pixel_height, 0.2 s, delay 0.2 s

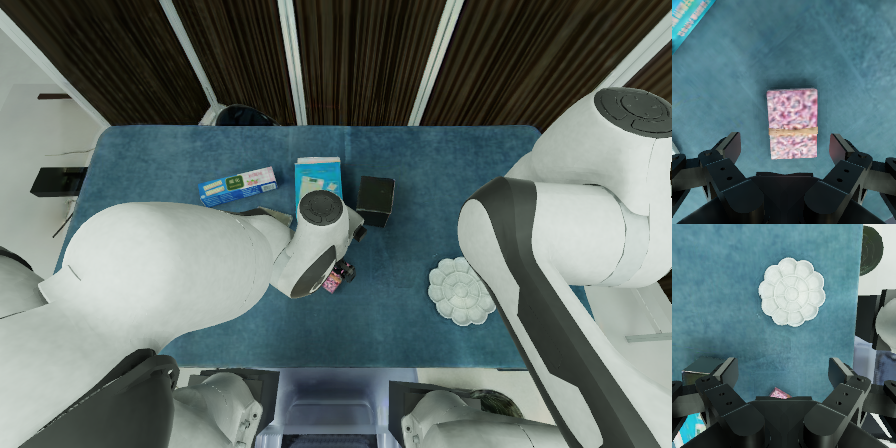R 257 552 198, 0 100 0, -4 0 -100, 85. L -15 800 220, 2 100 -1, 77 -2 -64, 83. Camera 870, 0 92 38, 100 0 0

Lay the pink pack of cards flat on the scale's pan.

L331268068501494503501
